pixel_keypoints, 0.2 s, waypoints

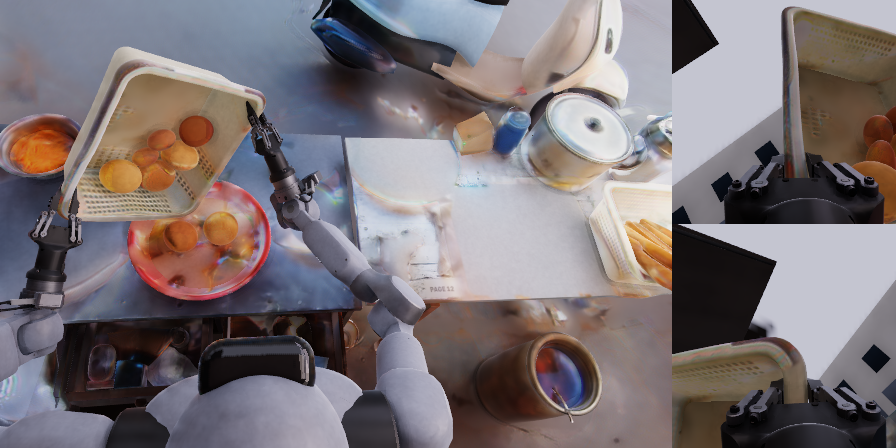R -204 -285 1007, -38 -89 -27, 30 -39 87, 24. L -557 -72 873, 16 -98 12, 71 20 68, 24. Camera 1096, 16 -48 -86

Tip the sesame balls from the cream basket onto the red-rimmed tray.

R441409495418340497422338476 L228554522245471496234469514
